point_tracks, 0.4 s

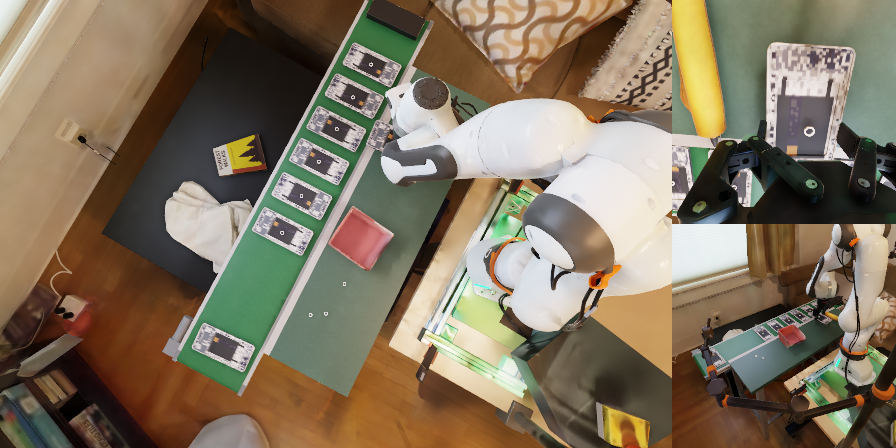R 172 -224 1095, -1 8 100, -39 92 -8, 80. Camera 1407, 0 -10 -100
0: (406.4, 129.4, 0.976)
1: (404.9, 127.3, 1.099)
2: (391.3, 159.5, 1.091)

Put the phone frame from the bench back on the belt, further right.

0: (393.0, 144.9, 0.944)
1: (391.0, 148.4, 1.066)
2: (382.1, 167.9, 1.061)
